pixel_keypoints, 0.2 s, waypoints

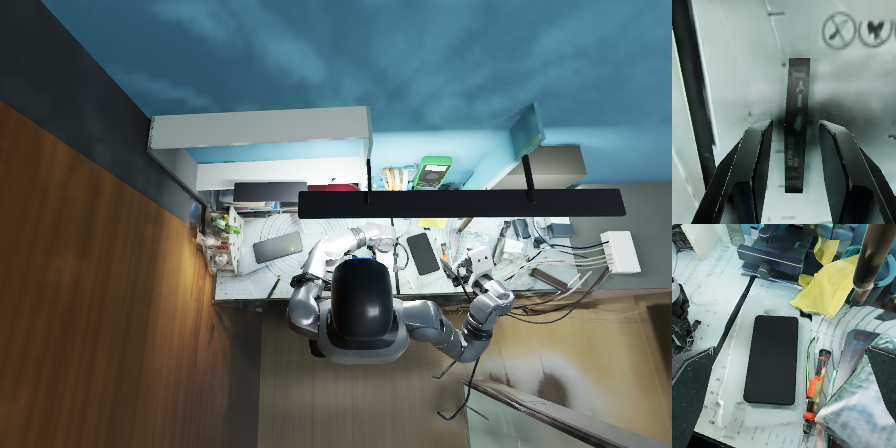R 333 90 902, -32 -53 79, 93 -34 16, 82. L 144 122 1078, -1 53 85, -100 -4 1, 25. Camera 1082, -1 -30 -96

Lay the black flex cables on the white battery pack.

R649592500 L547530505537556504548556504
